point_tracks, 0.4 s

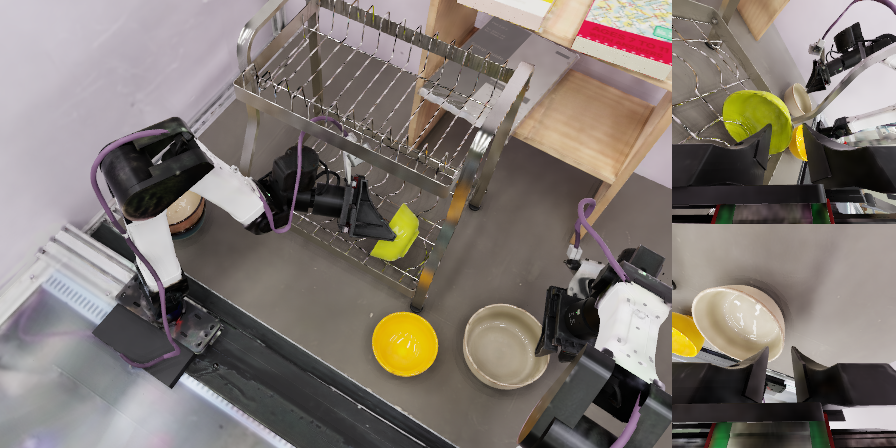R 356 210 929, -13 33 94, 97 25 4, 36. L 93 11 988, 98 16 7, 4 17 -98, 46. Camera 984, 0 -51 -86
0: (591.1, 341.4, 0.816)
1: (534.9, 346.7, 0.927)
2: (567.1, 354.8, 0.930)
10: (321.7, 219.5, 0.979)
11: (391.6, 234.0, 0.955)
12: (386.4, 227.2, 1.020)

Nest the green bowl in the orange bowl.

0: (593.4, 341.8, 0.787)
1: (525.9, 337.7, 0.895)
2: (556.4, 339.4, 0.909)
10: (323.9, 219.3, 0.976)
11: (392.1, 231.2, 0.976)
12: (390.4, 229.0, 0.995)
